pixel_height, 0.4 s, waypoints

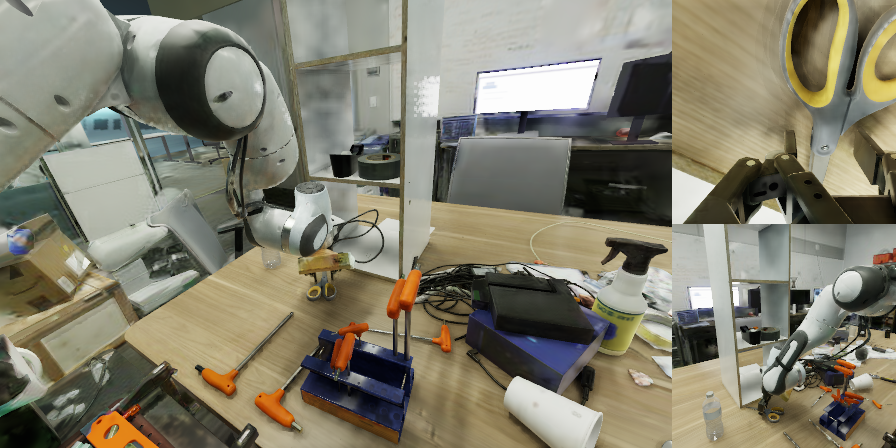R -85 522 716, -2 96 27, -100 0 -9, 48. Camera 534, -4 43 90, 100 9 0

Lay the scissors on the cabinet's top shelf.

R324277015500500500460
